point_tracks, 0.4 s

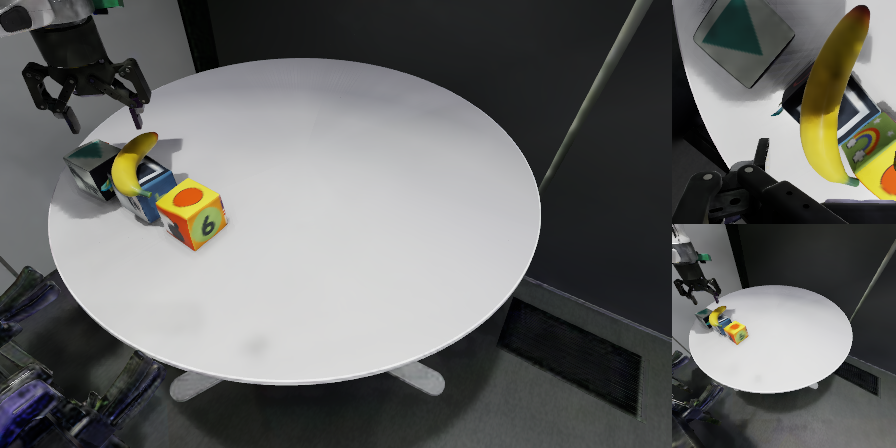R -356 -149 605, -5 67 74, 98 -11 16, 84. Camera 517, 3 -69 -73
0: (74.6, 52.7, 0.517)
1: (73.2, 131.6, 0.597)
2: (144.3, 126.9, 0.614)

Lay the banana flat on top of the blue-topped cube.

0: (72.6, 51.2, 0.515)
1: (72.8, 131.7, 0.594)
2: (143.5, 126.3, 0.610)
